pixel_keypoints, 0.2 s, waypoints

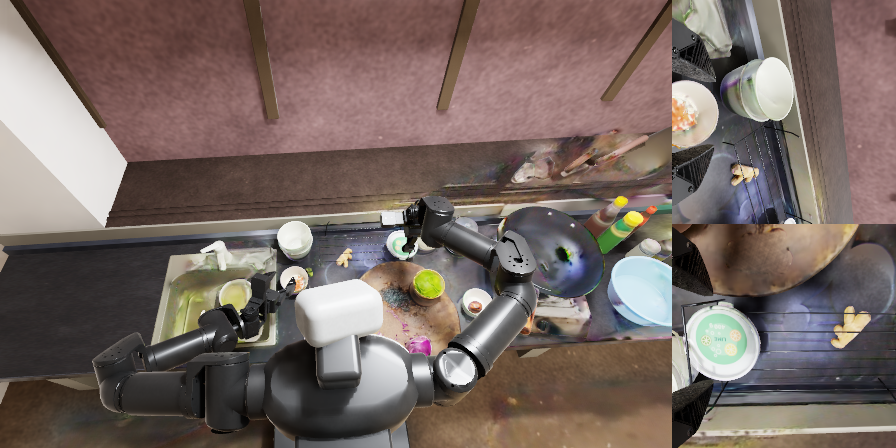R 247 52 1369, -13 35 93, -6 -94 34, 83. L -185 183 1283, 29 -44 85, 95 25 -19, 63. Camera 1353, -1 -56 -83

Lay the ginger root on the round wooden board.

R579505496570542495566499497 L433608500458581501439573499
